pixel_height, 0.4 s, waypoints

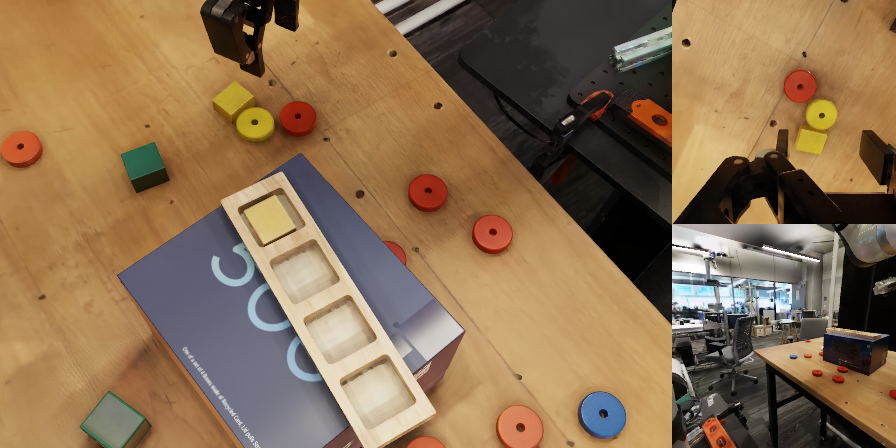R -52 526 446, 0 100 -4, -47 -4 -88, 52. Camera 642, 1 89 46, 100 -1 0

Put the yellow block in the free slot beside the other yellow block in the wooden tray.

R228070060505529500501
